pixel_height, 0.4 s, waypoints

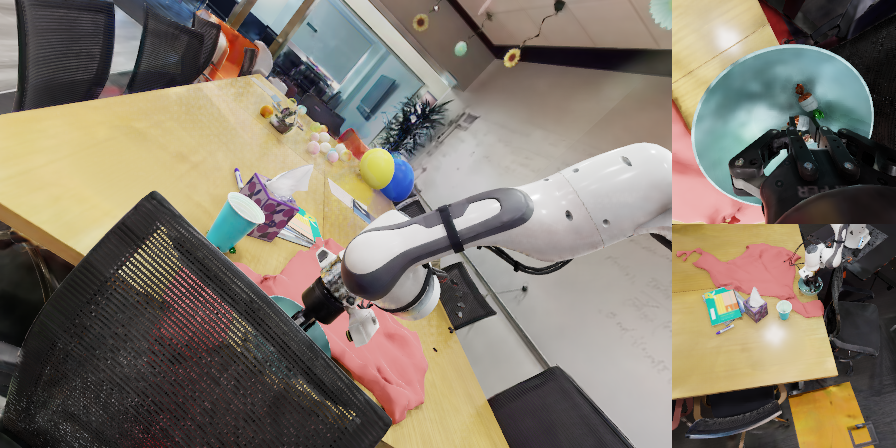R 225 436 559, -7 99 -12, -46 -14 -88, 25. Camera 453, 25 28 93, 75 -66 0

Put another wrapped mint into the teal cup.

R299318098500501500475
